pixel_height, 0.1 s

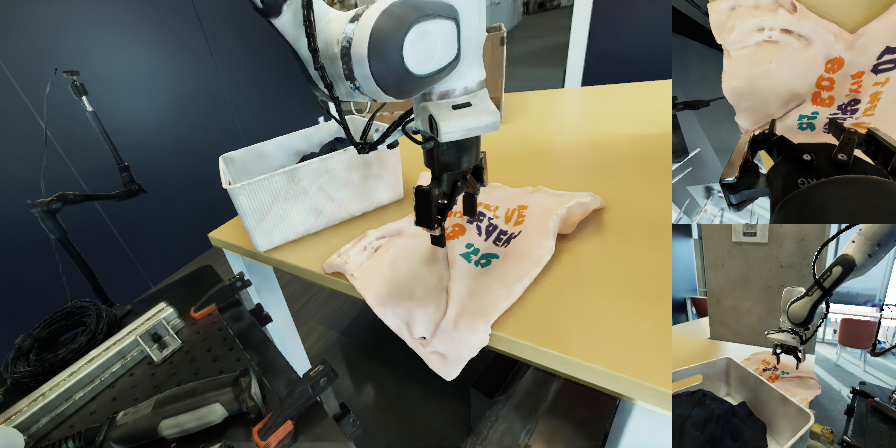R 124 297 437, 0 100 0, 73 0 68, 89. Camera 356, -11 49 87, 98 22 0

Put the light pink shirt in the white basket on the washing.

R455234054500499501485
